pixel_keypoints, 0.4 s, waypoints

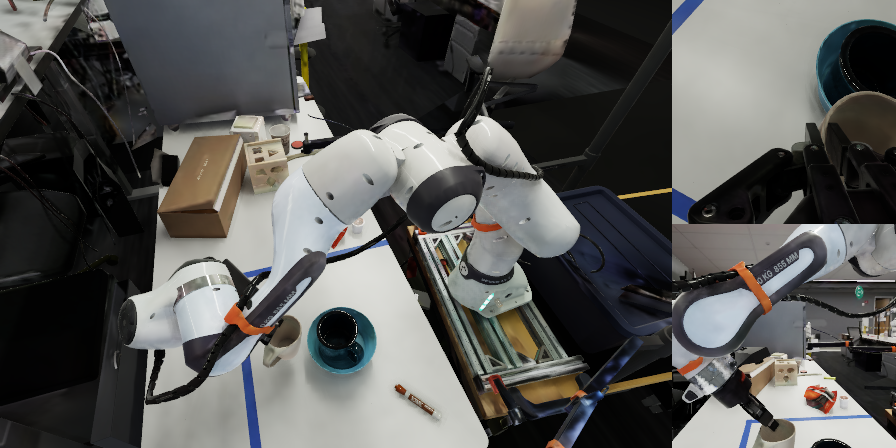R -142 228 796, 51 23 83, 70 46 -55, 9. Camera 899, 0 -67 -74

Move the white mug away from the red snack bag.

R407738413449727412453738414
